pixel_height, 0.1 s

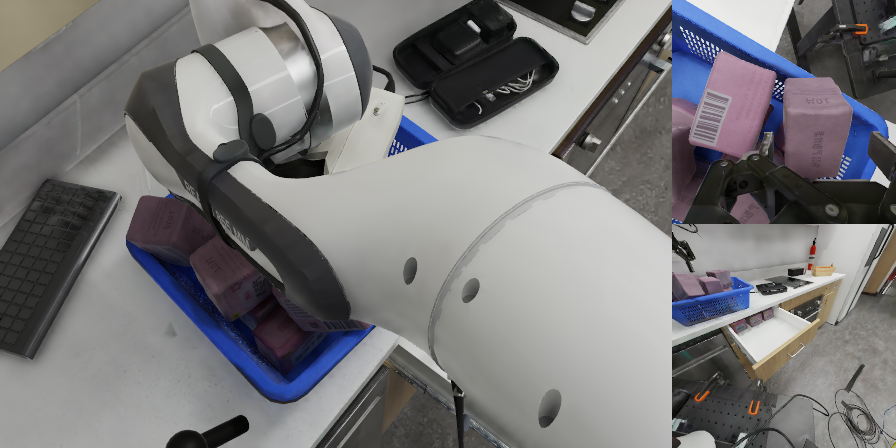R -42 638 324, 17 95 -28, -29 -22 -93, 81. Camera 851, -4 87 50, 100 4 0

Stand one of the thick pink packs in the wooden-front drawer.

R321256212500498500499
